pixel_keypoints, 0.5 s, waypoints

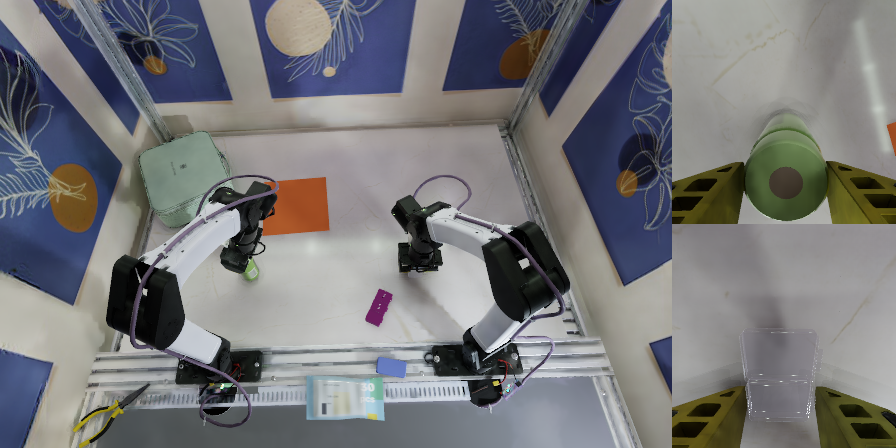R 212 120 979, 5 53 85, 100 -3 -4, 38. L -240 80 923, -27 43 86, 26 -83 50, 45. Camera 925, -4 -51 -86

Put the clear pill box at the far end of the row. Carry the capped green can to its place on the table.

R584536498574568498582567500 L405524498403547486400557510
